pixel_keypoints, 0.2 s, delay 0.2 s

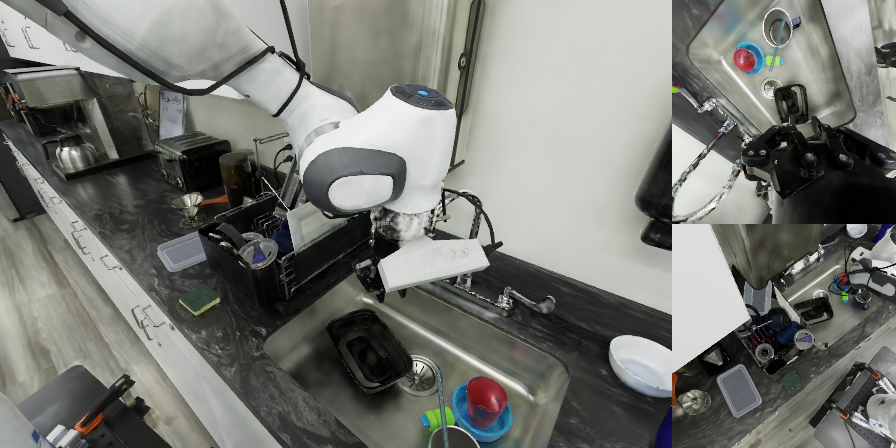R 96 119 578, 2 74 67, -97 18 -17, 35. Camera 742, -3 -86 -51

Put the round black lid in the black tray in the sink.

R496447518517521519486537510
